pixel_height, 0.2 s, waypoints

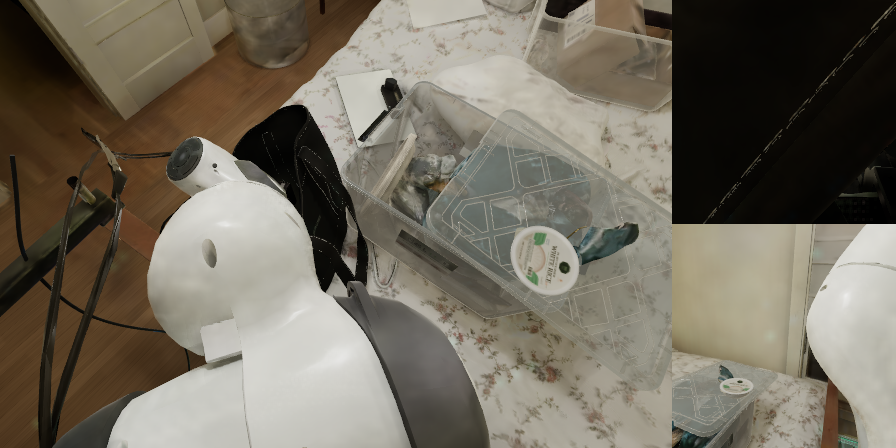R -98 757 350, 32 94 14, 34 -25 91, 33. Camera 965, 0 91 42, 100 0 0

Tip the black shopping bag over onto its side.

R288217223501492506501
